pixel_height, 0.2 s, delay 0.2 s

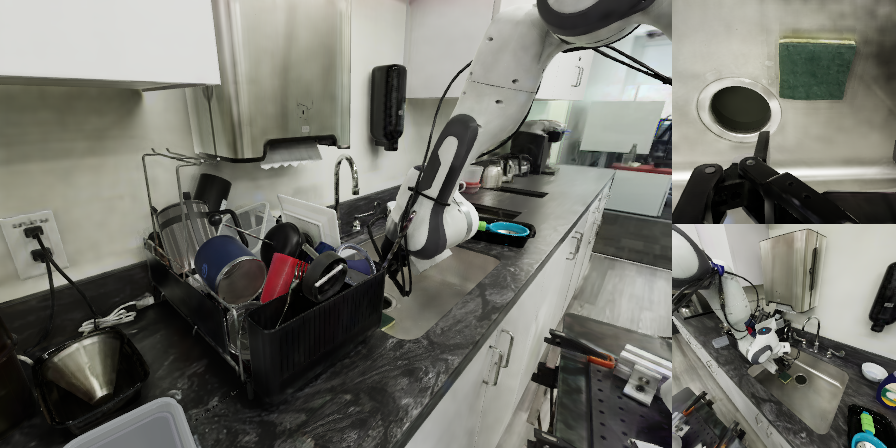R 115 446 751, -22 94 25, -74 0 -67, 88. Camera 428, 0 34 94, 100 1 0

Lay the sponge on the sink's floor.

R388275022497500498501
